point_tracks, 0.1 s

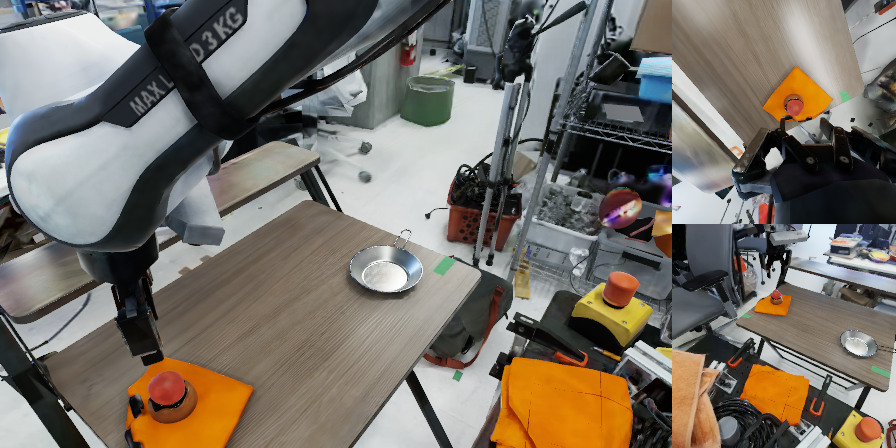R -219 132 528, 1 83 56, 40 51 -76, 64. Camera 562, 0 -83 -56
0: (122.4, 256.0, 0.461)
1: (147.4, 312.7, 0.560)
2: (153.4, 363.2, 0.496)

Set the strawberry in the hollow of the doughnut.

0: (122.1, 256.7, 0.463)
1: (147.1, 313.3, 0.562)
2: (153.2, 363.2, 0.498)
